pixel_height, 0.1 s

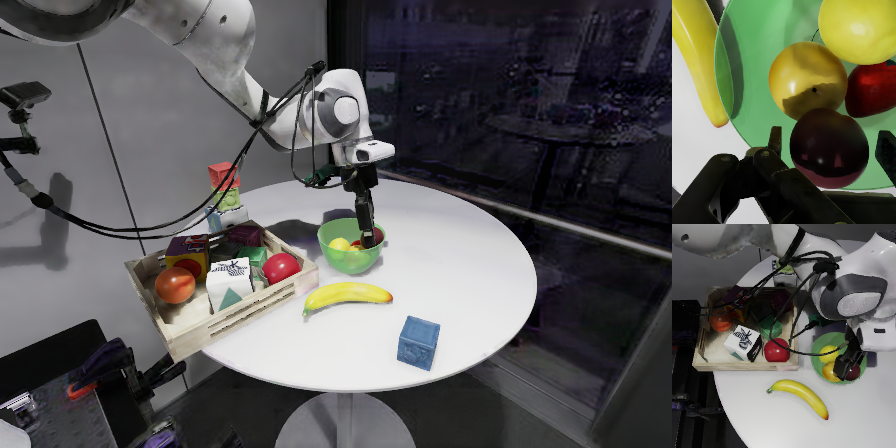R 73 384 642, 18 95 -24, 14 21 97, 66. Camera 457, 0 47 88, 100 1 0

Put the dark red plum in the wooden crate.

R370239073500500500497
